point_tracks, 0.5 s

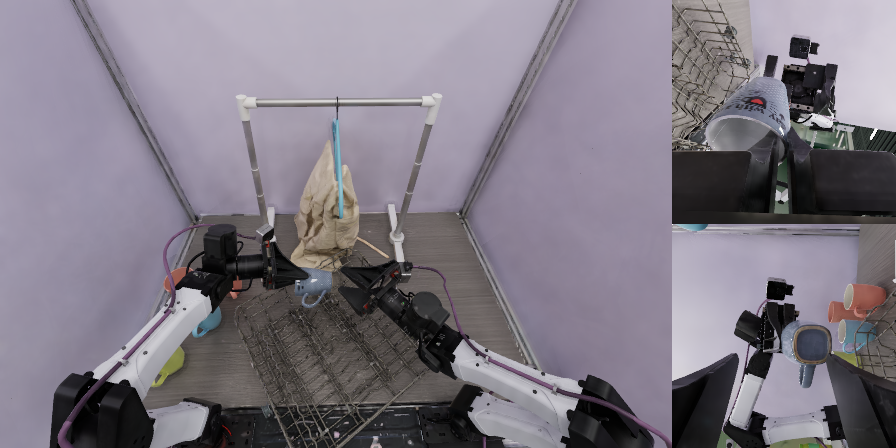R 25 132 649, -69 -58 44, -6 65 76, 89. L -81 120 654, 94 -4 33, 21 -69 -69, 8. Camera 851, 0 -68 -73
0: (385.9, 316.9, 0.597)
1: (349.0, 267.9, 0.608)
2: (344.8, 290.7, 0.690)
10: (249.1, 280.0, 0.614)
11: (302.8, 271.2, 0.644)
12: (301.3, 277.9, 0.664)

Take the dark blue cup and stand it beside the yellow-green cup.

0: (397.1, 320.9, 0.609)
1: (358.5, 274.2, 0.627)
2: (355.6, 297.7, 0.706)
10: (219.0, 293.5, 0.581)
11: (273.6, 295.0, 0.643)
12: (270.0, 299.3, 0.654)
